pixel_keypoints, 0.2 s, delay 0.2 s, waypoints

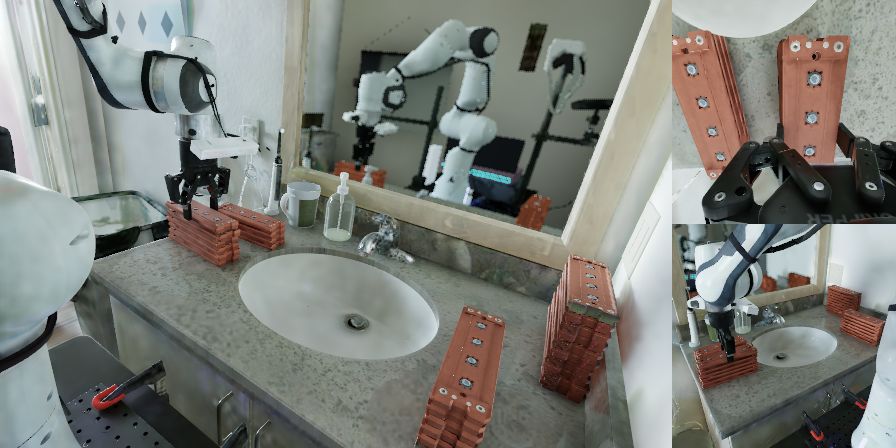R -300 -25 788, -10 92 38, -61 24 -76, 61. Camera 401, 11 -92 -38

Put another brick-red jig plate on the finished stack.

R381388437391470423375476459
